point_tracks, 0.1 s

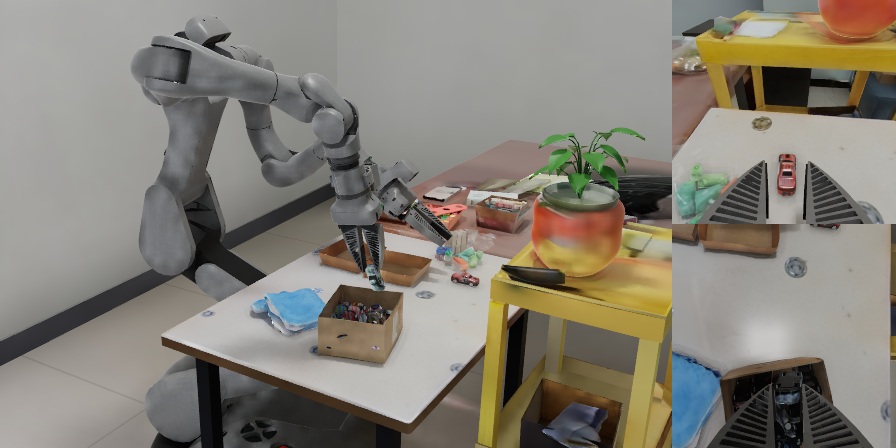R 73 88 1701, 22 87 44, 88 2 -47, 25. L 263 33 1975, 73 66 -16, -46 30 -83, 37. Camera 818, 0 -94 -34
0: (359.0, 215.8, 1.649)
1: (360.9, 264.6, 1.712)
2: (380.1, 265.6, 1.691)
10: (406.3, 205.1, 1.995)
11: (438.3, 240.8, 1.951)
12: (446.4, 233.5, 1.999)

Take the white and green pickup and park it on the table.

0: (362.1, 212.3, 1.646)
1: (366.1, 257.2, 1.720)
2: (381.6, 259.5, 1.700)
10: (406.4, 205.1, 1.995)
11: (438.3, 240.9, 1.951)
12: (446.5, 233.5, 1.999)
